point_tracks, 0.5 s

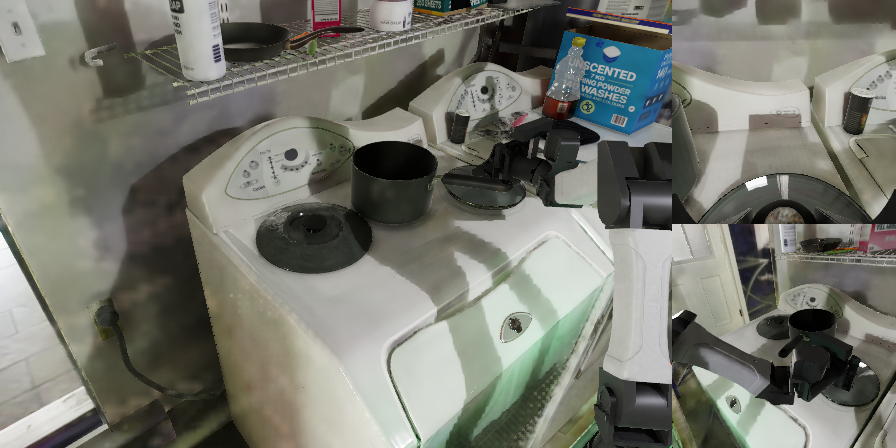R 347 -126 1074, -55 -41 73, 83 -33 45, 51. Camera 583, 0 -81 -58
0: (527.8, 188.3, 0.987)
1: (473.4, 174.6, 1.058)
2: (494.0, 166.4, 1.090)

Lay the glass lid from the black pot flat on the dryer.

0: (524.2, 194.9, 0.998)
1: (475.8, 179.5, 1.078)
2: (484.3, 176.1, 1.092)
